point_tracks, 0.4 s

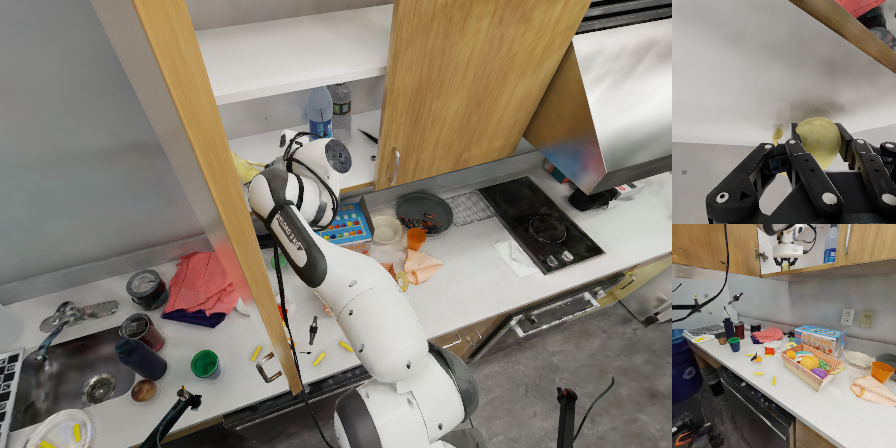R -218 -114 906, -65 4 76, -58 62 -53, 39. Camera 1174, 0 -63 -78
0: (277.9, 174.7, 0.815)
1: (262.2, 175.4, 0.922)
2: (246.7, 187.7, 0.890)

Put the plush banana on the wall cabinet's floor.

0: (278.4, 174.4, 0.815)
1: (266.0, 172.1, 0.928)
2: (244.1, 190.3, 0.885)
